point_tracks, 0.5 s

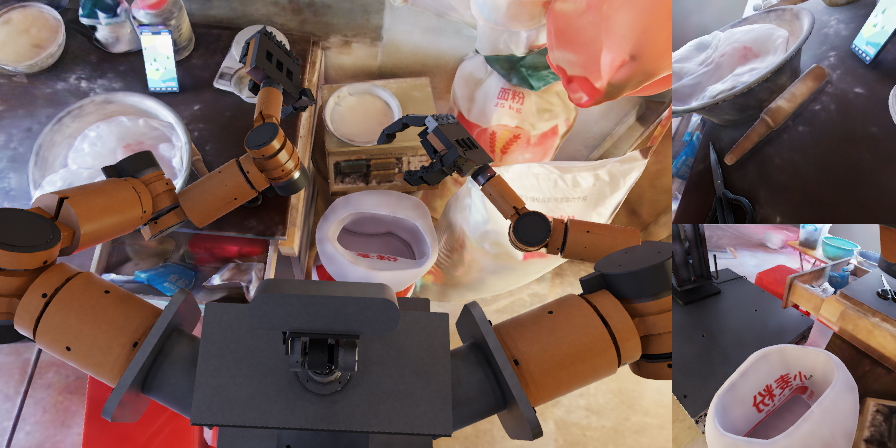R 139 -129 1190, -76 53 38, 16 71 -68, 88, tips -96 -66 156, -131 -157 152, -107 -178 149, -37 -90 43, -18 -109 36. L -182 -313 1301, -56 40 73, -39 -90 19, 0, tips -99 88 133, -87 97 129, -43 76 99, -36 90 43, -18 109 35. Camera 1214, 1 -35 -94
0: (444.6, 133.2, 1.144)
1: (393.4, 150.2, 1.226)
2: (405.1, 181.6, 1.153)
3: (-0.096, -0.066, 0.156)
4: (-0.131, -0.157, 0.152)
5: (-0.107, -0.178, 0.149)
6: (-0.037, -0.090, 0.043)
7: (-0.018, -0.109, 0.036)
10: (284.6, 63.3, 1.213)
11: (258.7, 90.6, 1.302)
12: (261.8, 97.6, 1.299)
13: (-0.099, 0.088, 0.133)
14: (-0.087, 0.097, 0.129)
15: (-0.043, 0.076, 0.099)
16: (-0.036, 0.090, 0.043)
17: (-0.018, 0.109, 0.035)

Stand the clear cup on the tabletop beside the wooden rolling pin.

0: (444.5, 133.3, 1.144)
1: (393.4, 150.4, 1.226)
2: (405.0, 181.5, 1.153)
10: (285.5, 105.7, 1.237)
11: (260.6, 130.2, 1.327)
12: (264.6, 137.0, 1.325)
17: (-0.019, 0.109, 0.034)
